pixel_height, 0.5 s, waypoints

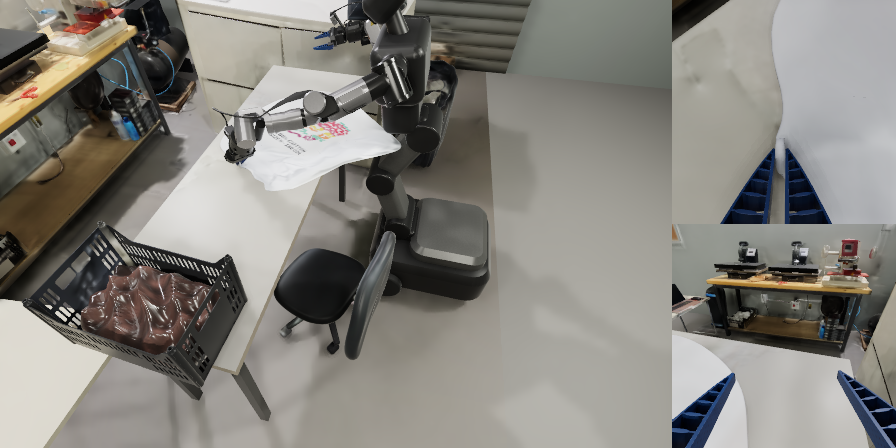R -104 793 1866, -97 25 2, 1 -3 100, 101. L -415 1002 1209, -34 86 39, 79 3 61, 10. Camera 1016, -1 76 66, 100 1 0

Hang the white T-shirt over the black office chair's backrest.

L239163016500500500490
